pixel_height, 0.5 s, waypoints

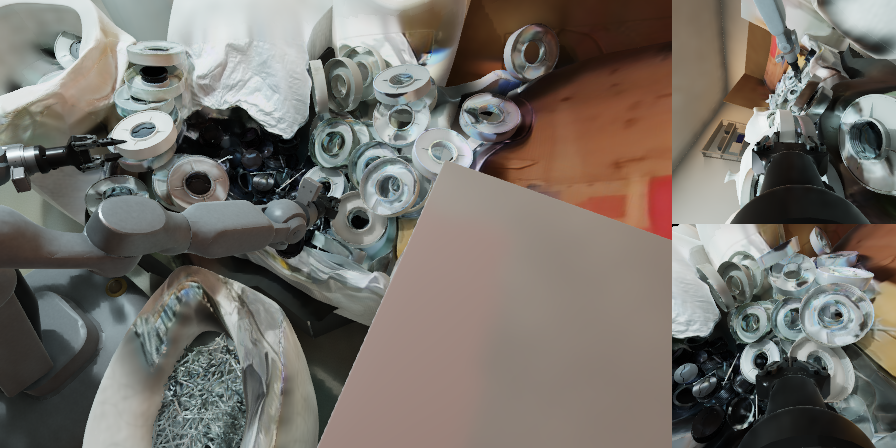R 3 1074 616, 42 70 57, 80 1 -60, 5. L -541 926 685, 91 22 34, -9 93 -35, 34. Camera 1119, 0 89 45, 100 0 0

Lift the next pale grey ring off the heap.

R339192087500501506495 L118153194500500500515
